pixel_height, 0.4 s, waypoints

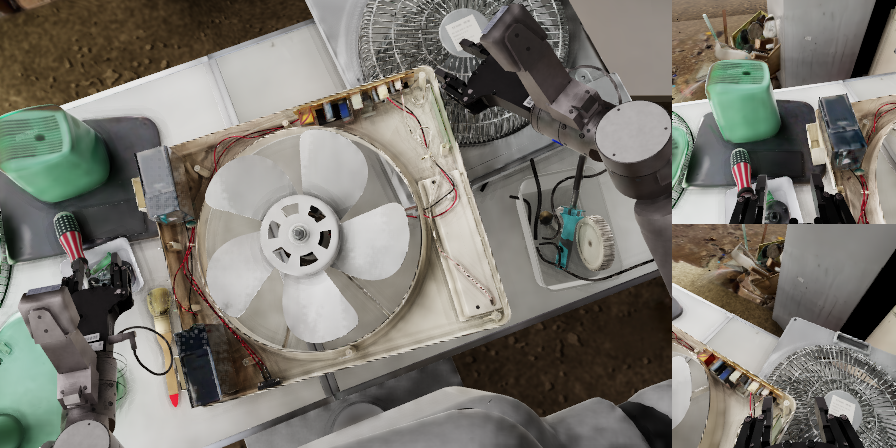R 148 742 356, -56 56 61, 65 -15 74, 39. L -311 851 121, -18 45 87, 98 1 20, 41. Camera 1017, 0 98 21, 100 0 0

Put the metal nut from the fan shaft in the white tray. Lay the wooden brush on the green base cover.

R416102261491481471499 L126322122494505488499
